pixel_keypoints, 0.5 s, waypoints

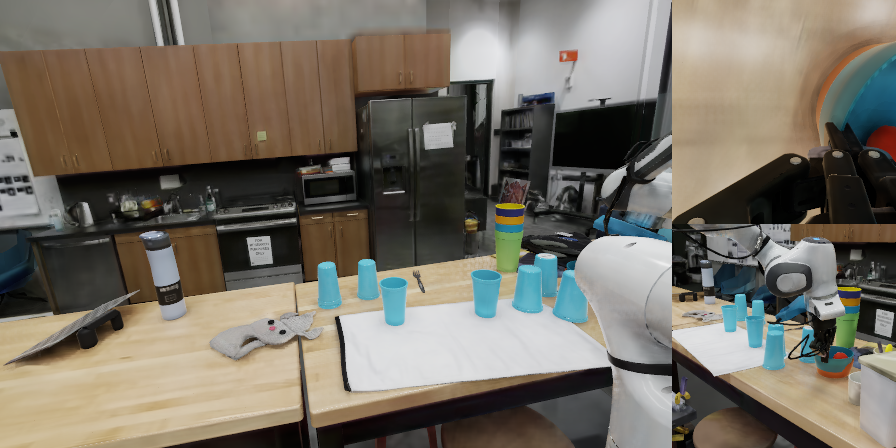R 775 142 904, -4 89 45, -44 -42 79, 3. Camera 494, -9 -97 -25

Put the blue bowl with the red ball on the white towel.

R795521499778578505772574498
